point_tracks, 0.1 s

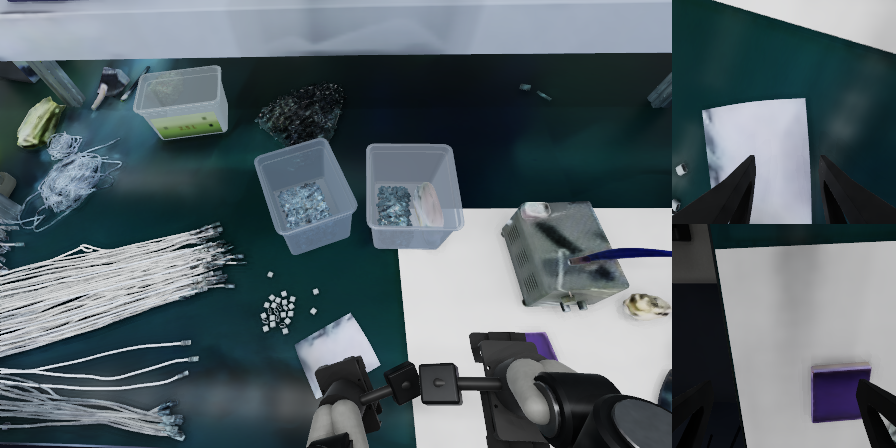R 207 232 458, 2 54 84, 4 -84 54, 89. L 39 251 568, 27 2 96, 37 92 -12, 40. Camera 669, -3 -49 -87
0: (530.6, 383.7, 0.357)
1: (498.0, 444.7, 0.429)
2: (481.5, 353.9, 0.488)
10: (341.0, 410.5, 0.452)
11: (366.2, 391.5, 0.564)
12: (352.6, 356.7, 0.572)

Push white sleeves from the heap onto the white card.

0: (530.6, 383.7, 0.357)
1: (497.9, 444.6, 0.429)
2: (481.5, 354.0, 0.488)
10: (329.1, 392.5, 0.441)
11: (356.5, 387.9, 0.549)
12: (339.7, 343.6, 0.563)
